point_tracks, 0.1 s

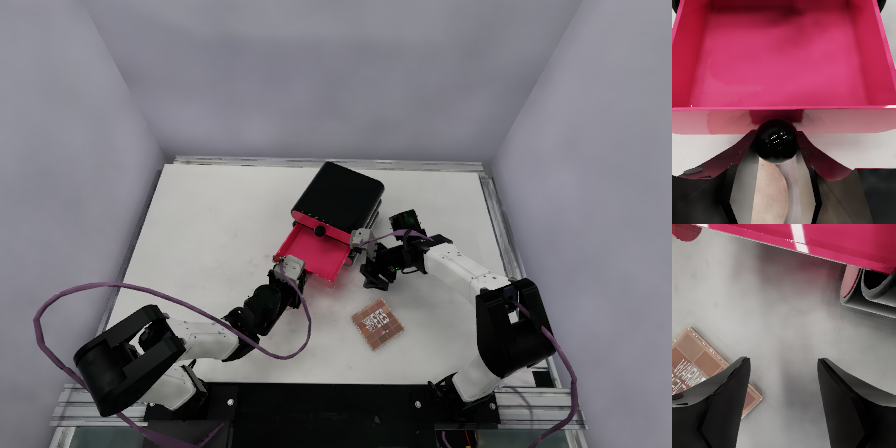R 85 137 943, -70 29 65, 21 -79 58, 49. L -94 136 916, 42 -57 71, 90 39 -22, 28. Camera 938, 3 -55 -84
0: (405.1, 265.8, 0.865)
1: (365.8, 286.8, 0.923)
2: (369.9, 264.3, 0.963)
10: (274.8, 310.8, 0.831)
11: (308.0, 280.2, 0.911)
12: (291.9, 272.5, 0.921)

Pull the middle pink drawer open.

0: (405.0, 265.7, 0.865)
1: (365.7, 286.8, 0.923)
2: (369.8, 264.3, 0.963)
10: (271.0, 317.5, 0.821)
11: (299.9, 284.1, 0.905)
12: (293.2, 280.8, 0.910)
